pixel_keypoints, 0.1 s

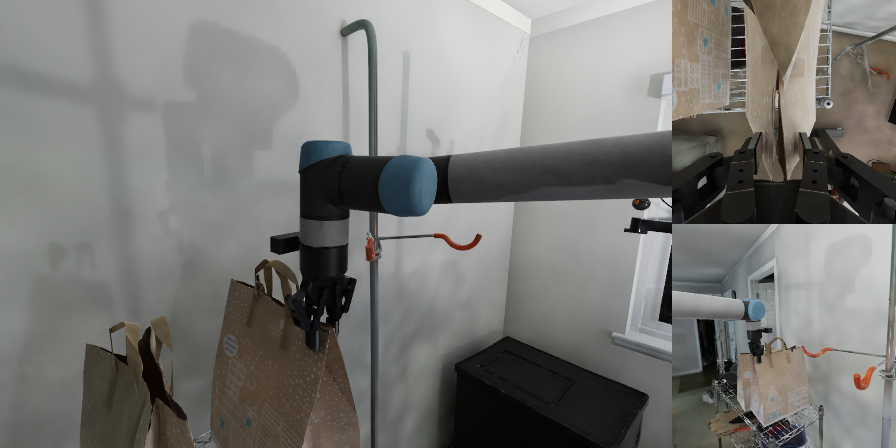R -22 179 528, -2 98 19, 70 -12 70, 33. Camera 576, 0 -99 -17

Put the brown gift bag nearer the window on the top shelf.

R480574521475681543484673499
